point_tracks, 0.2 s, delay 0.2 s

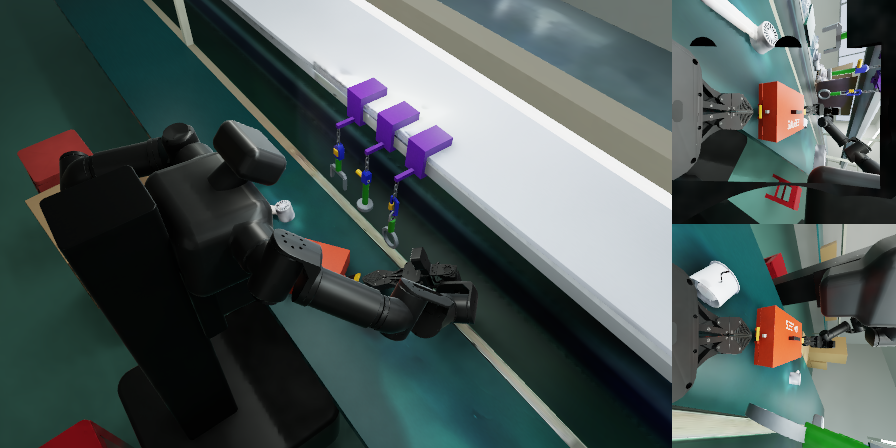R 95 170 1499, -88 10 46, 25 -73 63, 0. L -305 75 1587, 86 50 12, -33 72 -62, 0. Camera 1292, -1 -65 -76
0: (405.8, 278.7, 1.444)
1: (367.2, 283.5, 1.493)
2: (368.5, 278.1, 1.505)
10: (205.8, 229.1, 1.573)
11: (238.2, 250.2, 1.581)
12: (241.0, 245.5, 1.593)

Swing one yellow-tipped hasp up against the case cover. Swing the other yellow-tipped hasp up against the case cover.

0: (393.8, 271.9, 1.436)
1: (355.2, 277.1, 1.485)
2: (356.7, 271.7, 1.498)
10: (216.0, 228.0, 1.549)
11: (248.8, 249.4, 1.556)
12: (251.6, 244.6, 1.569)
